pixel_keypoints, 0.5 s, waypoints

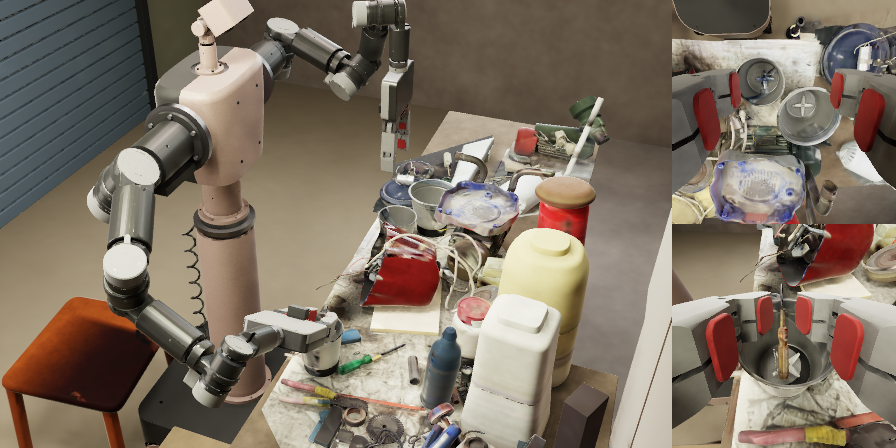R -32 213 1784, 35 -2 94, 92 22 -34, 28. L 162 -182 2139, 2 79 61, 40 -56 72, 100. Camera 1310, 0 -83 -56

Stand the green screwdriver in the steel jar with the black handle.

R466635489473623492501635488 L560343500566385499552416501
